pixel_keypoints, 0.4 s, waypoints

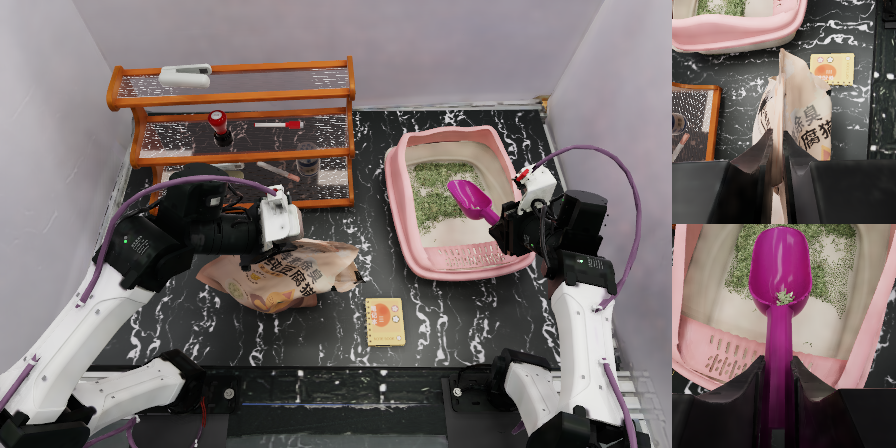R 315 6 871, -32 -40 86, 93 -31 19, 20. L -71 31 725, 84 5 54, 13 95 -29, 6. Camera 934, -1 -51 -86

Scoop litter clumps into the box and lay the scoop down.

R705547509657506510666500505 L382525498457535499455517496
